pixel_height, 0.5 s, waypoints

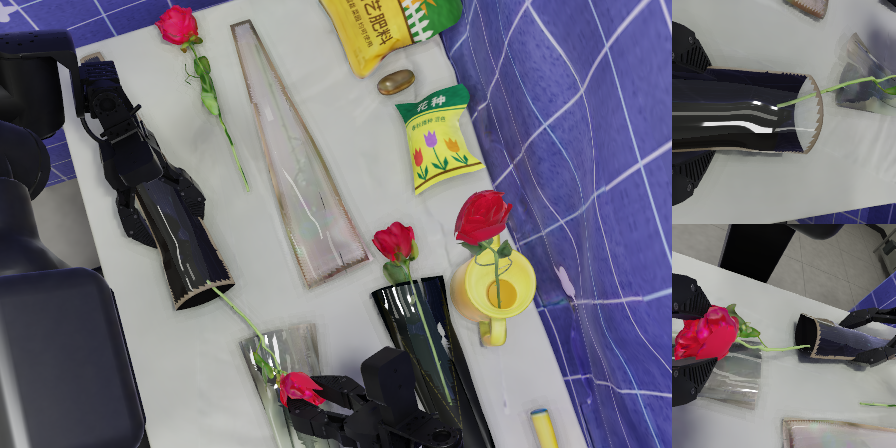R -38 985 -40, -64 72 25, 74 48 48, 35. L -241 1087 198, 28 79 -55, -89 -1 -46, 65. Camera 1106, 0 98 19, 100 0 0

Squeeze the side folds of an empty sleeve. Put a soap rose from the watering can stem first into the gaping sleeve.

R245351064521521509490 L176230019500500499495
